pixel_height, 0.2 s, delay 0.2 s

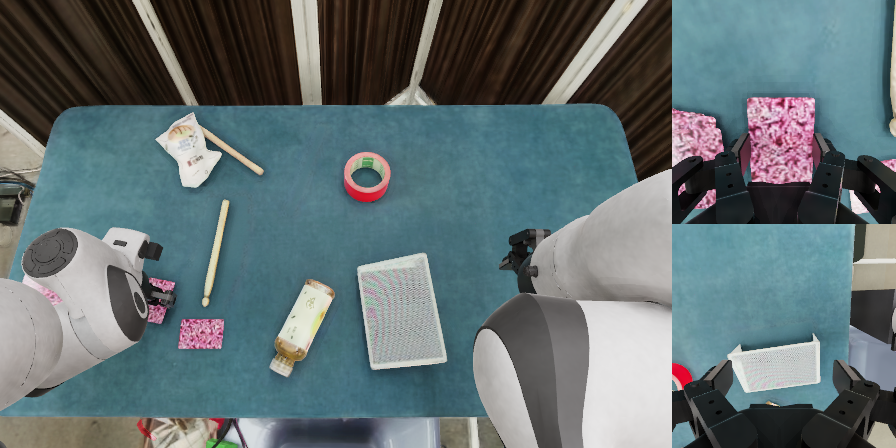R 229 536 93, 1 100 2, -4 2 -100, 85. L -367 823 147, -2 100 0, 98 2 -19, 52. Camera 844, 0 94 35, 100 0 0

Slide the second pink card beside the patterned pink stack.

L154298017500500500460
